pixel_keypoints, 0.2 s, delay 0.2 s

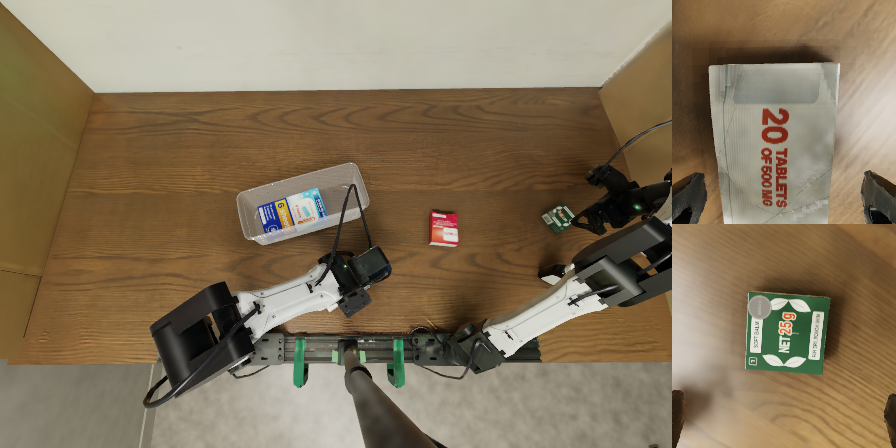R 616 -30 776, -12 15 98, 84 -51 18, 93. L 27 160 795, 10 25 96, 54 80 -27, 70. Camera 838, -1 -32 -95

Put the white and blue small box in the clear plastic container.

R805465500735501499770464501 L504594516517620515499580511
